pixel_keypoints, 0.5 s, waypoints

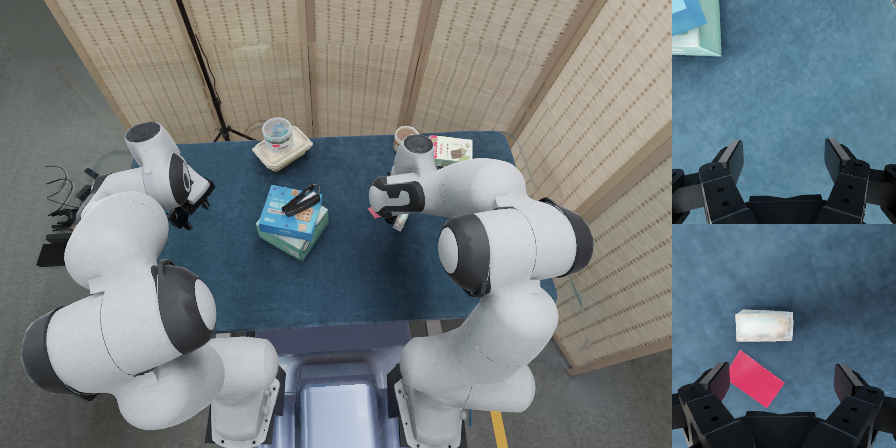R 185 -43 1225, -3 45 89, -44 80 -41, 81. L -379 -23 1075, 2 50 87, -50 76 -42, 62. Camera 1168, 1 -46 -89

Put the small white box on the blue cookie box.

R573451516572462516560503513 L341446485346502488366463490
